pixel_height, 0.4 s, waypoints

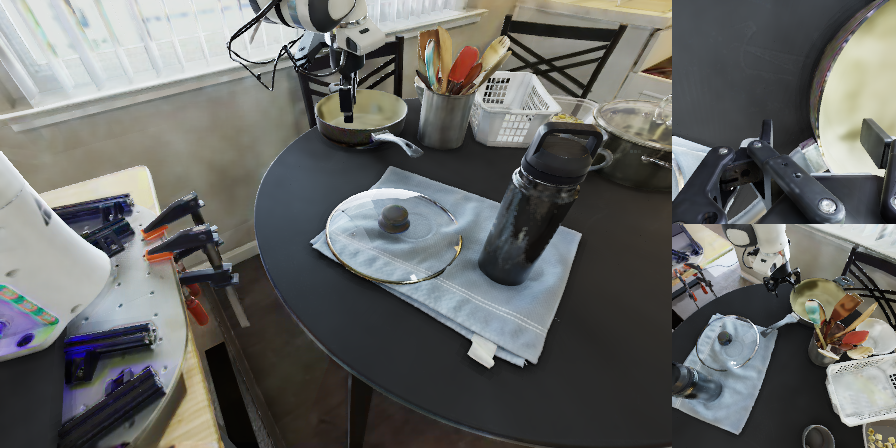R 22 351 774, 4 99 17, 14 -17 98, 72. Camera 481, -3 69 73, 100 4 0

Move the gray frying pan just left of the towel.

R353115112501506501499
